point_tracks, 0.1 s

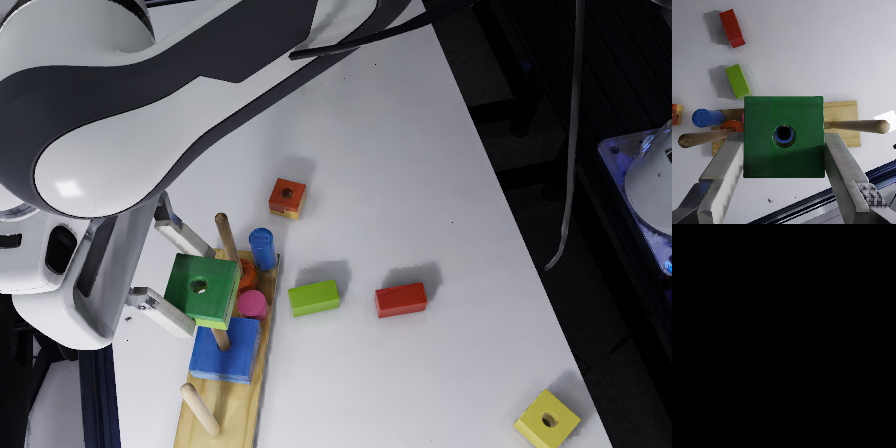R -139 63 664, 38 50 78, -16 87 -47, 59. Camera 815, 0 -49 -87
0: (112.7, 227.6, 0.570)
1: (202.3, 252.7, 0.683)
2: (180.9, 327.6, 0.645)

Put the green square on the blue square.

0: (116.0, 238.2, 0.586)
1: (198.1, 279.0, 0.689)
2: (188.0, 315.1, 0.670)
